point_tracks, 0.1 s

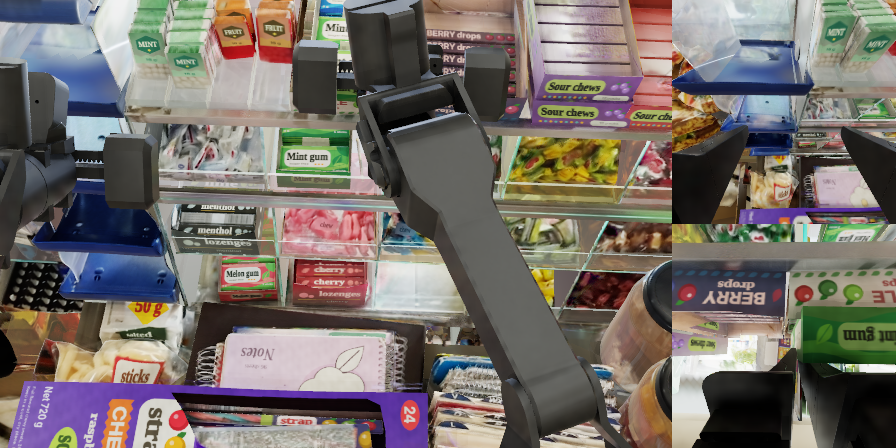R 61 -162 796, 7 -50 86, -100 -5 5, 1. L -242 -68 786, 6 -29 95, 100 5 -5, 86. Camera 1061, 0 -54 -84
0: (399.5, 101.0, 0.693)
1: (410.6, 54.1, 0.796)
2: (388.8, 53.2, 0.797)
10: (24.8, 183.1, 0.671)
11: (133.8, 154.2, 0.783)
12: (23.0, 149.5, 0.788)

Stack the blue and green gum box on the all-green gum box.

0: (399.4, 101.4, 0.693)
1: (410.2, 54.0, 0.796)
2: (389.2, 53.2, 0.797)
10: (24.7, 183.1, 0.671)
11: (133.7, 154.2, 0.783)
12: (22.9, 149.6, 0.788)
